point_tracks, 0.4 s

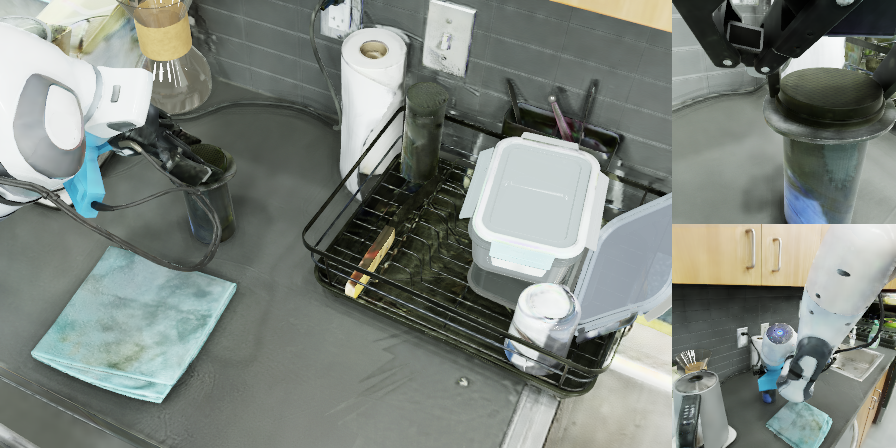R -175 -84 1111, 57 27 78, 50 63 -59, 70. Camera 918, 0 -65 -76
0: (136.2, 127.7, 1.018)
1: (190.9, 141.2, 1.138)
2: (218.3, 180.9, 1.085)

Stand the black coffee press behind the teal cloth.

0: (141.8, 127.2, 1.020)
1: (201.5, 147.8, 1.128)
2: (216.5, 170.2, 1.100)
